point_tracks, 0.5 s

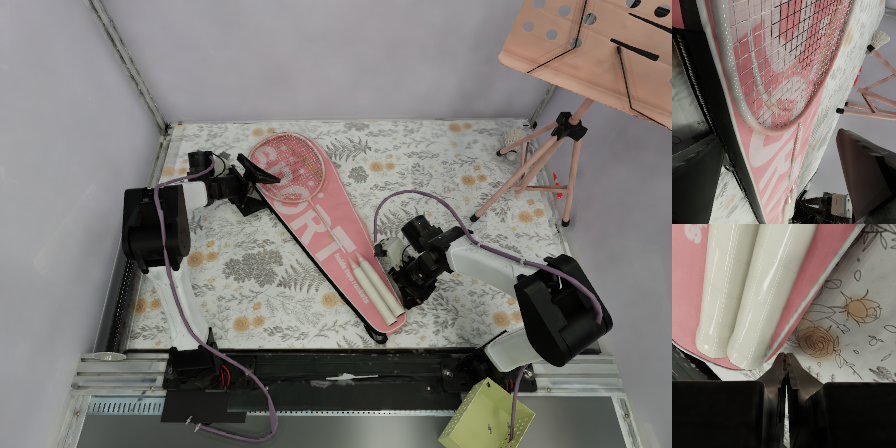R 167 186 967, -39 52 76, 59 -49 64, 0. L -183 -89 1113, 68 -18 71, 40 -71 -57, 86. Camera 955, -3 -51 -86
0: (436.2, 281.8, 0.877)
1: (404.8, 305.8, 0.961)
2: (408.9, 300.6, 0.974)
10: (230.4, 196.9, 1.029)
11: (274.9, 175.8, 1.083)
12: (262.8, 205.4, 1.144)

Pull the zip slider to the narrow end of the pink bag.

0: (436.3, 281.8, 0.877)
1: (404.9, 305.7, 0.961)
2: (409.0, 300.5, 0.974)
10: (235.0, 202.7, 1.020)
11: (279.9, 181.4, 1.075)
12: (267.7, 211.6, 1.134)
